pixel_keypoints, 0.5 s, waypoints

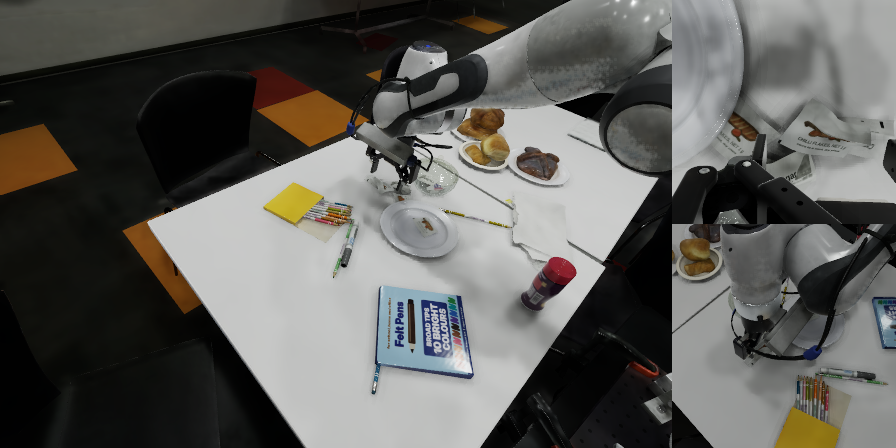R 132 -115 937, -13 66 74, -72 -58 39, 84. Camera 603, 9 -70 -71

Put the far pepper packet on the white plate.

R560386511564456511534425508
